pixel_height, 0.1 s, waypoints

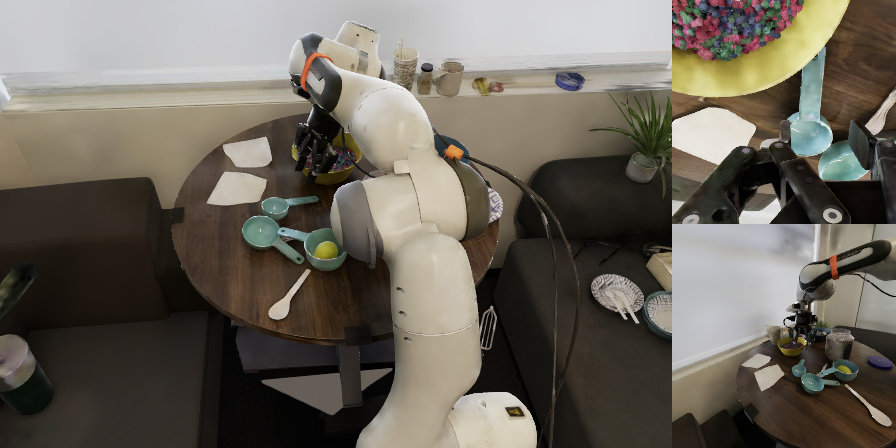R -72 804 959, -36 91 -22, 51 0 -86, 50. Camera 897, 0 71 70, 100 0 0

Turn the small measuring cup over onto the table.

R305175091500499500499
